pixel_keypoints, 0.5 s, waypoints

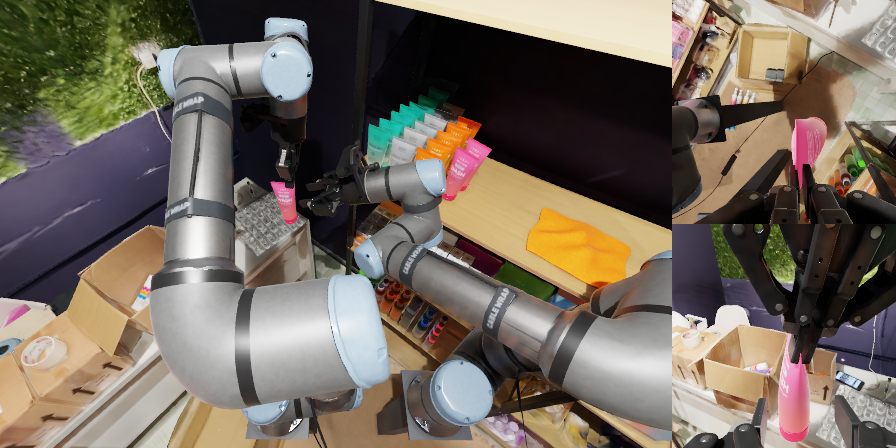R -73 -72 705, -89 7 46, 24 -77 59, 55. L -114 -102 688, -8 77 63, 14 -62 77, 7. Camera 1097, 0 -62 -78

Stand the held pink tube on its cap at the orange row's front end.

R492458549446477543454450533 L453368500454435496453442505
